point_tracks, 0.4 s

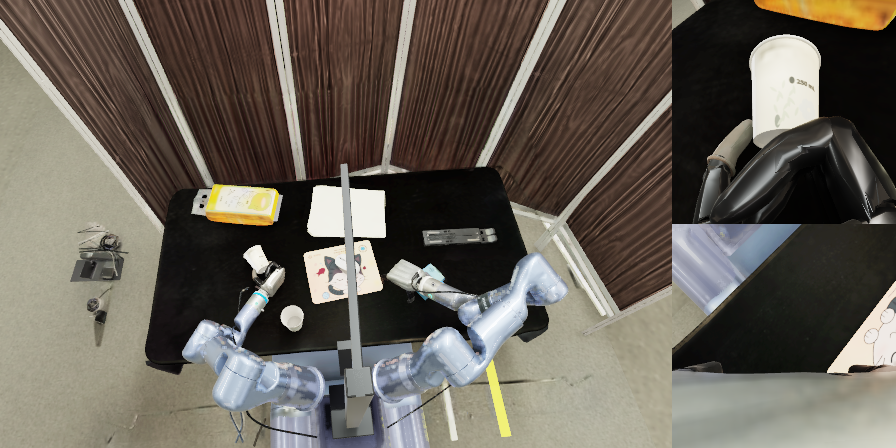R 197 216 1287, -20 70 68, -77 -55 34, 90, tips -22 74 136, -33 149 141, -31 78 86, -48 80 77, -59 83 58. L -272 161 1464, -58 -29 76, 80 -39 46, 54, tips 9 91 122, 28 139 142, 27 83 82, 38 88 64, 54 84 56. Camera 1374, -2 -50 -87
0: (409.2, 267.6, 1.205)
1: (411.1, 301.3, 1.268)
2: (383.3, 280.7, 1.305)
3: (-0.022, 0.074, 0.136)
4: (-0.033, 0.149, 0.141)
5: (-0.031, 0.078, 0.086)
6: (-0.048, 0.080, 0.077)
7: (-0.059, 0.083, 0.058)
10: (277.4, 280.6, 1.373)
11: (270.9, 263.2, 1.481)
12: (253.1, 272.0, 1.447)
13: (0.009, 0.091, 0.122)
14: (0.028, 0.139, 0.142)
15: (0.027, 0.083, 0.082)
16: (0.038, 0.088, 0.064)
17: (0.054, 0.084, 0.056)

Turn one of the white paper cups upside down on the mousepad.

0: (409.3, 267.6, 1.205)
1: (410.8, 301.0, 1.268)
2: (383.7, 280.9, 1.305)
10: (276.9, 269.8, 1.305)
11: (273.9, 260.0, 1.425)
12: (255.9, 268.1, 1.395)
13: (0.009, 0.090, 0.122)
